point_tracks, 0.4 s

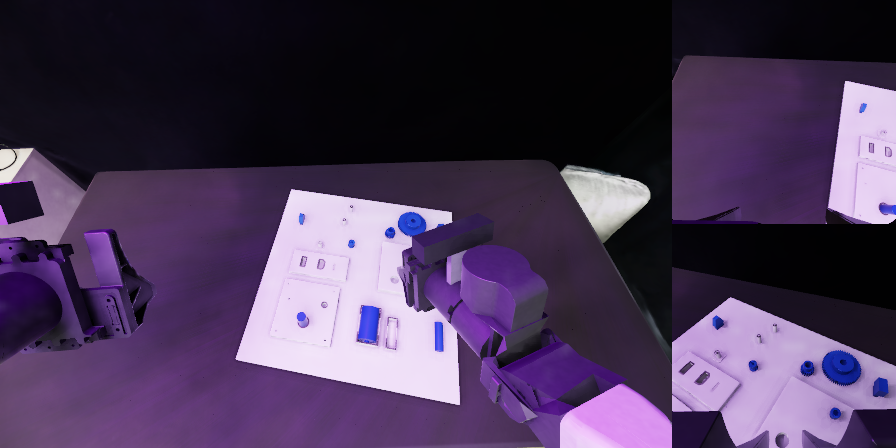R 125 79 483, -31 -43 85, 93 -31 18, 28. L -255 83 328, -6 -27 96, 100 -7 4, 74. Camera 554, 0 -52 -85
0: (456.1, 321.5, 0.381)
1: (396.6, 275.3, 0.479)
2: (421.6, 265.9, 0.488)
10: (4.5, 378.2, 0.212)
11: (156.8, 292.8, 0.330)
12: (73.2, 299.4, 0.326)

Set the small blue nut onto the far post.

0: (472.9, 310.8, 0.415)
1: (420.0, 263.9, 0.513)
2: (444.9, 258.1, 0.519)
10: (4.6, 378.1, 0.212)
11: (156.9, 292.9, 0.330)
12: (73.3, 299.5, 0.326)
